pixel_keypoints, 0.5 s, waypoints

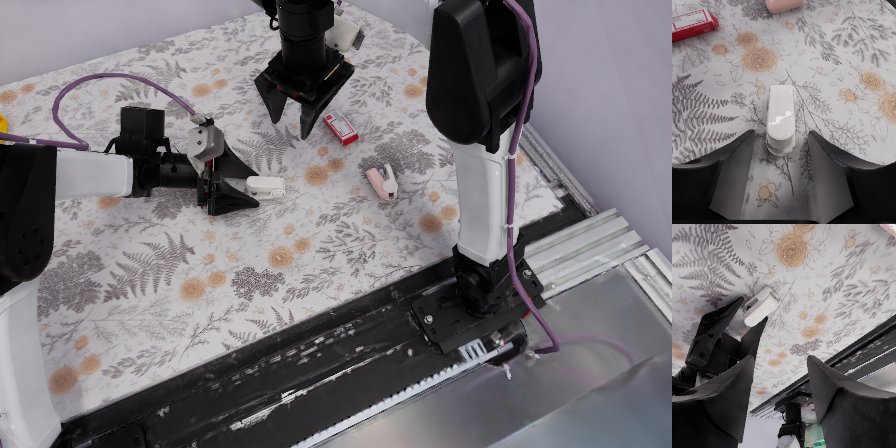R -64 -154 683, -1 47 88, 83 50 -26, 51. L -145 -64 794, 97 4 26, 9 87 -48, 52. Camera 690, 0 -47 -88

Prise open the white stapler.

R451251500440332499476361501 L345440500417458513417435489
